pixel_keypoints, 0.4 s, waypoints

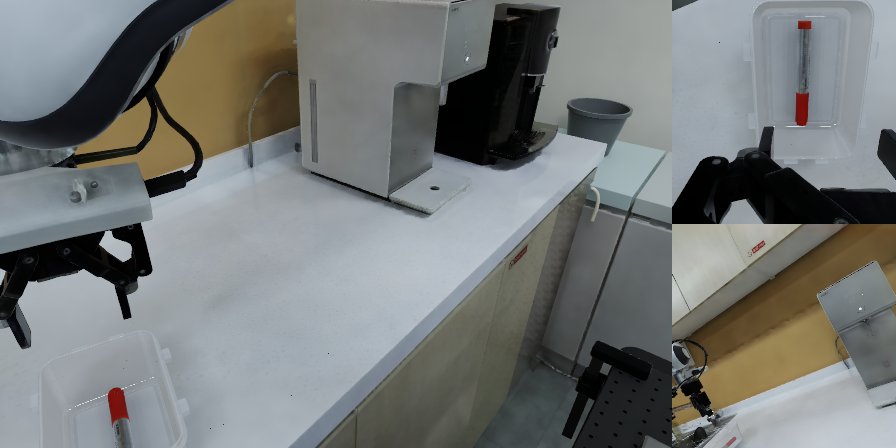R -232 91 427, -2 84 54, -89 24 -40, 78. Camera 467, 0 -86 -51

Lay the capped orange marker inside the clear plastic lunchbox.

R201464487308614488175674472
